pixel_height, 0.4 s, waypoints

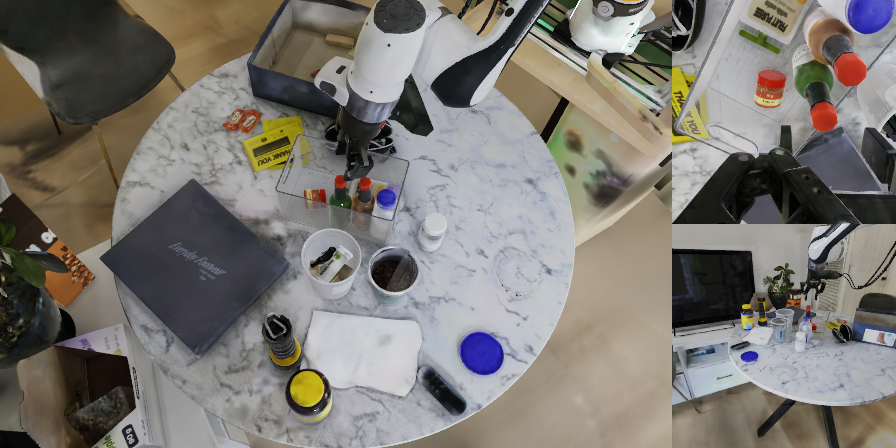R 15 819 538, -20 98 -4, 23 0 -97, 56. Camera 1049, 0 89 45, 100 0 0

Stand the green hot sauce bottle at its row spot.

R340187159501503497499
